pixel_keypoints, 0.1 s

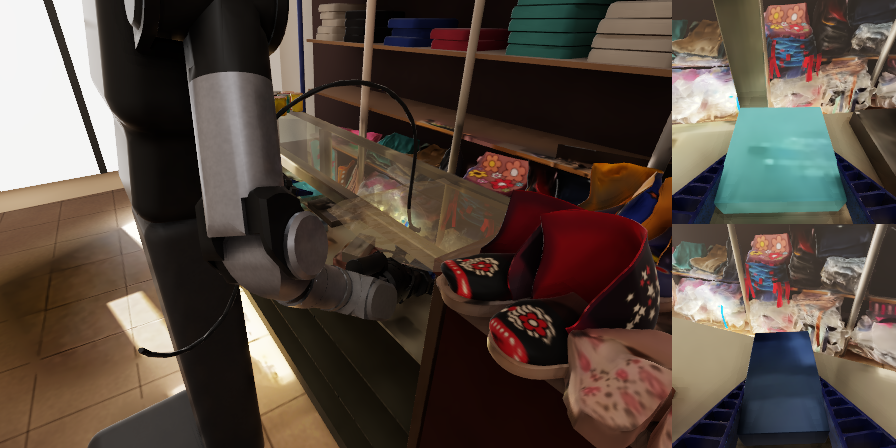R 204 112 879, 57 -12 82, 81 29 -52, 61. L -109 -129 1312, 85 6 52, 45 43 -78, 90. Camera 553, 0 -87 -49

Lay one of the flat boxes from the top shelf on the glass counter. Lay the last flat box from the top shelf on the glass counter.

R560595485574570475589579498 L435441497470452510463442486
